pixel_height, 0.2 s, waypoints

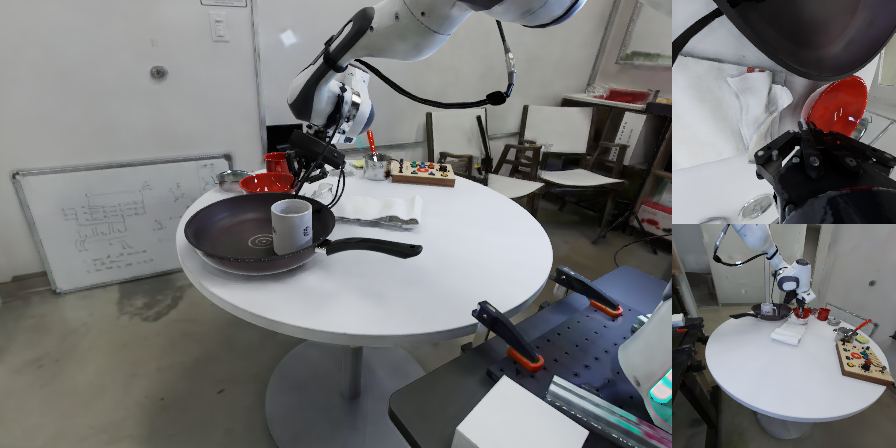R -102 355 913, -43 90 12, -89 -44 11, 4. Camera 402, 1 45 89, 100 -2 0

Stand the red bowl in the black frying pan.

R296184055500500500497
